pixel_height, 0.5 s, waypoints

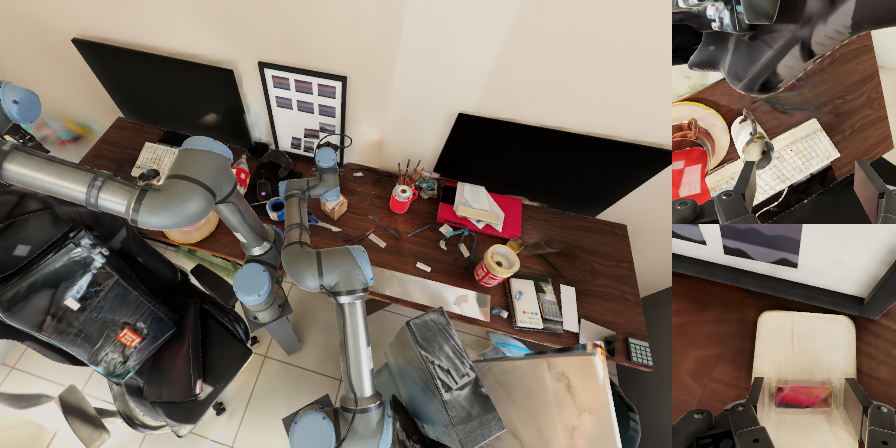R -32 1166 938, 1 88 47, 100 -1 -2, 56. L -823 666 640, -21 93 29, -75 -34 57, 67. Camera 1194, 0 86 50, 100 0 0

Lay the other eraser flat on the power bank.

R329168070500500500501 L036144528500500500499
